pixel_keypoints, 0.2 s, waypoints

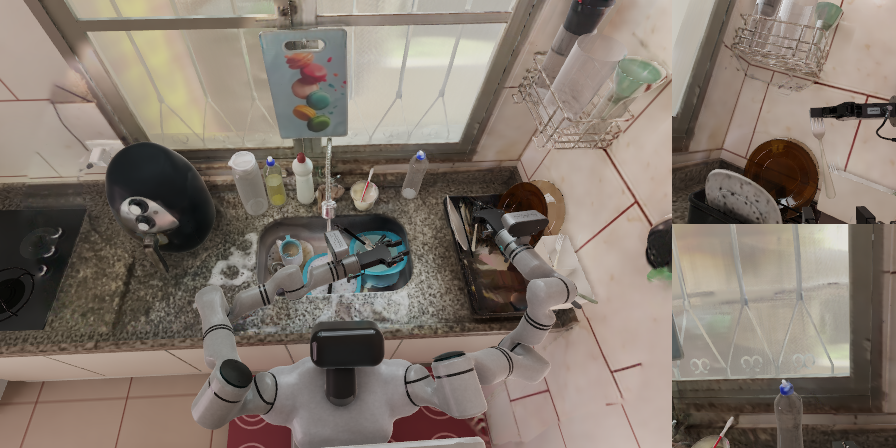R 398 -52 1015, -20 -61 77, 98 -13 16, 5. L 185 70 1043, 93 -29 20, 34 58 -74, 40. Camera 1150, 0 -53 -85

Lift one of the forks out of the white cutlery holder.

R655515505629475503634473502 L527557499570547496559526503
